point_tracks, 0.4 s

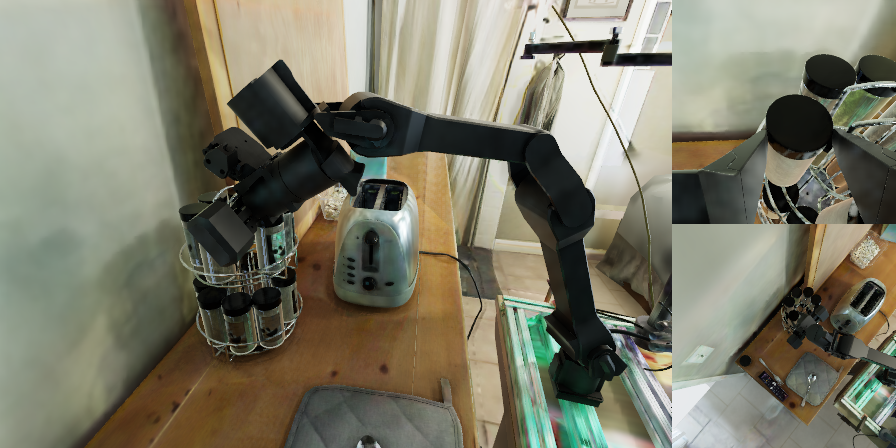R -152 -1 462, -76 36 54, 31 -52 79, 38. Camera 435, -2 -90 -44
0: (283.4, 186.0, 0.397)
1: (209.2, 235.4, 0.439)
2: (234.2, 212.8, 0.485)

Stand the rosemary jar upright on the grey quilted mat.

0: (284.5, 169.6, 0.387)
1: (209.2, 218.6, 0.431)
2: (230.2, 200.6, 0.469)
